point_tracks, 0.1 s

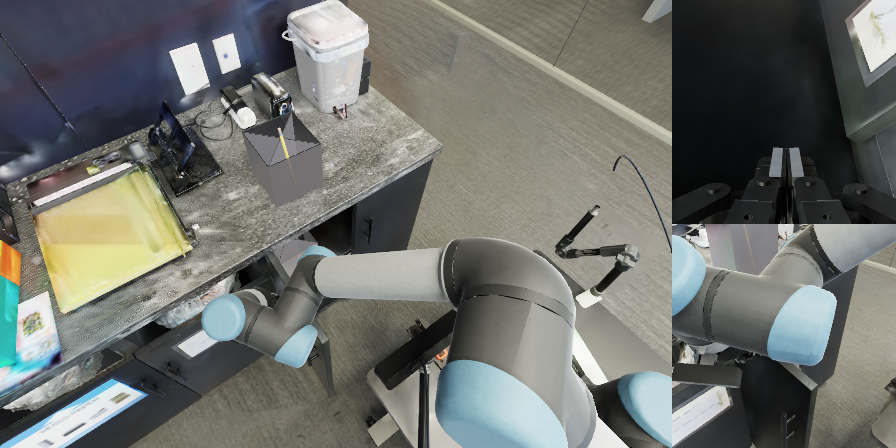R -157 184 922, 13 8 99, -97 -19 15, 1. Camera 812, -1 -56 -83
0: (256.2, 304.9, 0.804)
1: (277.0, 299.3, 0.921)
2: (268.8, 297.4, 0.924)

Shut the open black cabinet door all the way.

0: (259.5, 303.5, 0.805)
1: (279.5, 297.6, 0.922)
2: (271.7, 295.9, 0.925)
